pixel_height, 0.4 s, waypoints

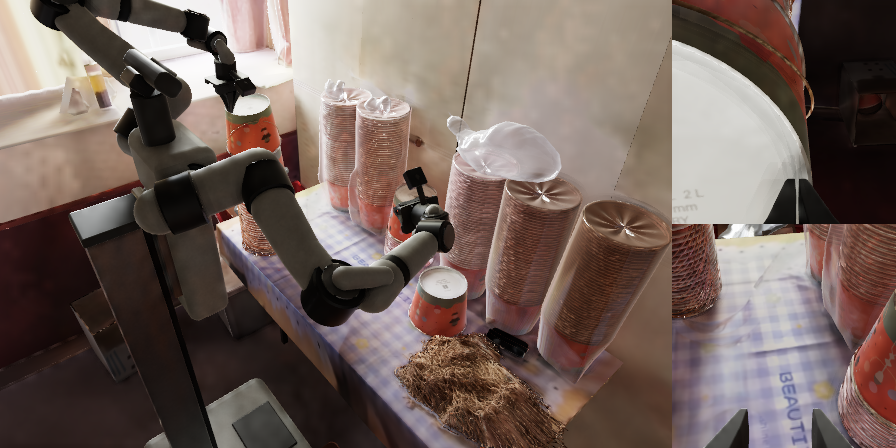R 159 636 923, -40 40 83, 89 -4 45, 24. L -297 487 1205, -5 100 3, -73 -1 -68, 1. Camera 991, 0 59 80, 100 0 0

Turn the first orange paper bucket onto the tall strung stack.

R416224317461480473499 L236122461492501508499
